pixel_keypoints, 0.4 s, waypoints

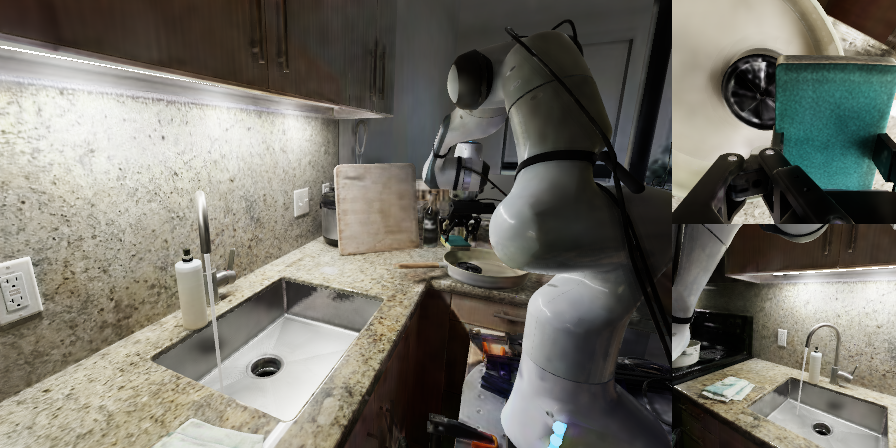R 421 64 1147, 2 91 40, -100 -1 6, 62. Camera 474, -1 -97 -25

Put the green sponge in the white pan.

R667495508666541510653541506
